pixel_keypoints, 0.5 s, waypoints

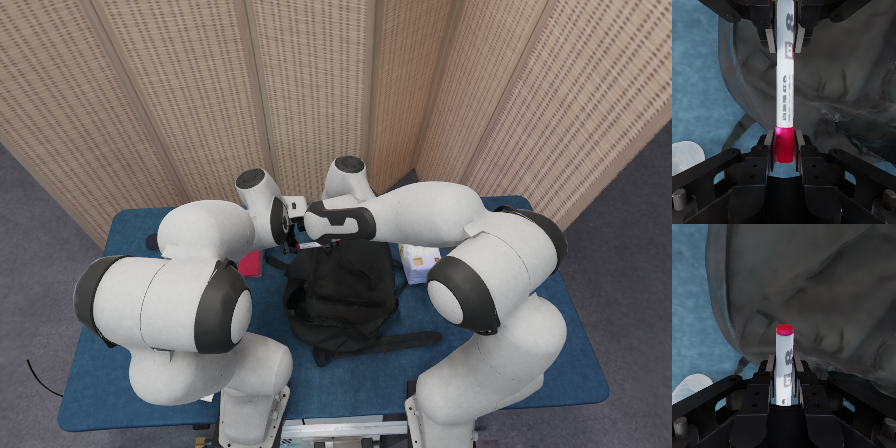R -27 48 1148, -18 56 81, 16 82 -54, 14. L -123 62 1142, 21 50 84, 16 83 -54, 16. Camera 1160, 1 -55 -84

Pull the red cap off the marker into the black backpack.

R500488499492519496493528503 L429505495444541499444532491
